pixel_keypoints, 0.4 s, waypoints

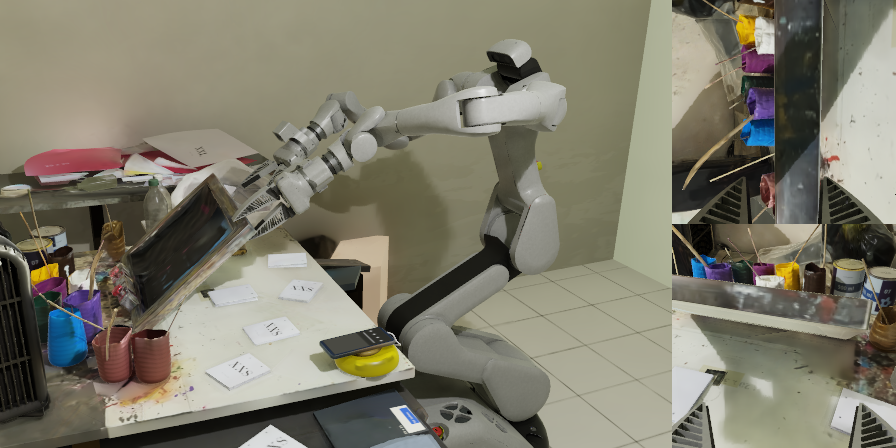R -236 -103 2026, -68 68 -28, -59 -27 76, 103. L -215 5 1638, -80 59 -12, 48 74 47, 50. Base. Camera 812, 0 -94 -34

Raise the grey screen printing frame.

R448407500431456498408439502 L438440487405500487389470489 B500500500
